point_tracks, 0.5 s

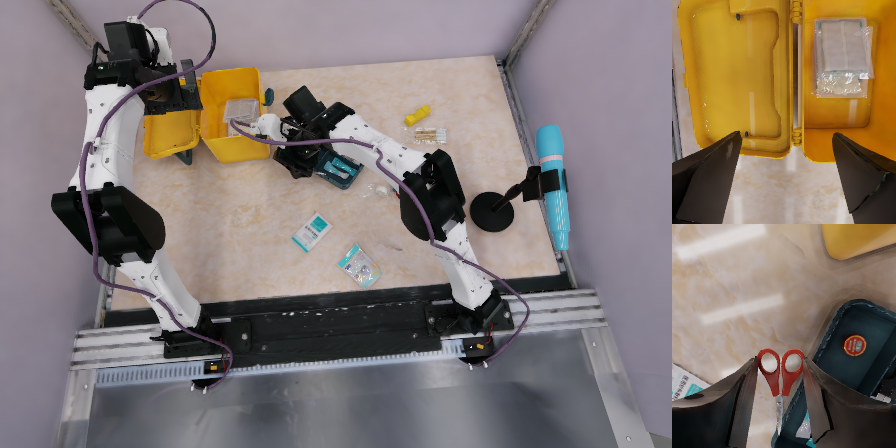R -103 -147 870, -59 21 78, 18 -91 38, 44. L -365 -278 794, -6 -32 95, 99 -12 2, 84. Camera 840, -2 -34 -94
0: (321.9, 149.3, 0.777)
1: (292.9, 177.6, 0.858)
2: (298.5, 156.5, 0.882)
10: (157.9, 104.5, 0.680)
11: (202.6, 102.9, 0.795)
12: (157.9, 107.6, 0.792)

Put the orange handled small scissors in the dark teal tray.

0: (318.2, 124.8, 0.776)
1: (290.0, 133.8, 0.868)
2: (294.3, 128.1, 0.874)
10: (158.1, 104.6, 0.680)
11: (202.6, 103.0, 0.795)
12: (158.0, 107.8, 0.792)
